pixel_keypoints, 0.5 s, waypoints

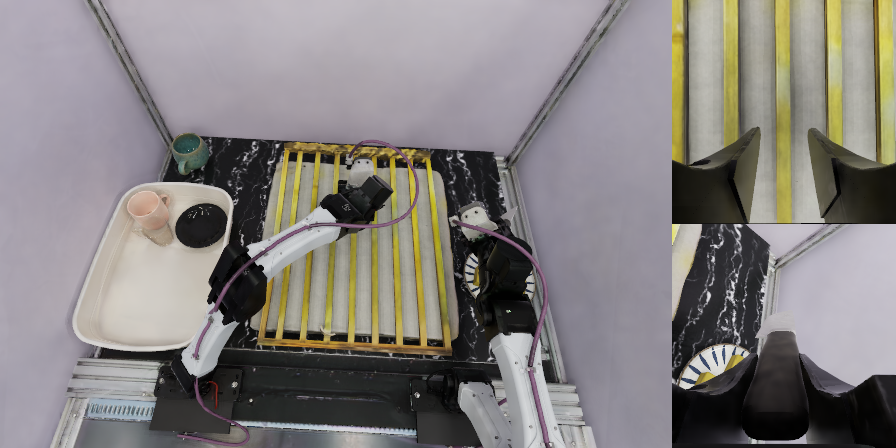R 356 14 814, 23 -67 70, 71 -38 -59, 33. L 51 -48 989, 4 -36 93, 100 4 -2, 42. Camera 985, 2 -49 -87

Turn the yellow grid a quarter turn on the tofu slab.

R666572497657511484665506508 L520509543532486538506485538
